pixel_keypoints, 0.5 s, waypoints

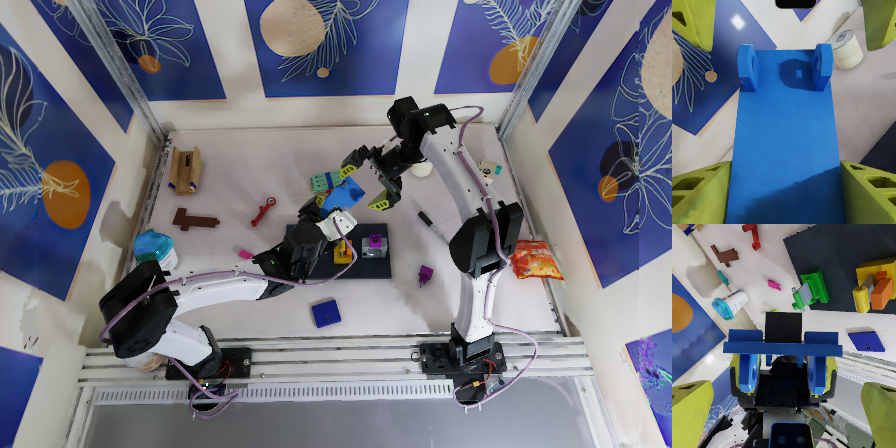R 50 -78 852, -71 49 51, 68 67 31, 89. L -11 -33 884, 37 -66 66, 69 67 29, 60. Camera 949, -2 -51 -86

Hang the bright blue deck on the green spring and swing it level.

R558406515502425511534477512 L475531499501488493490471507
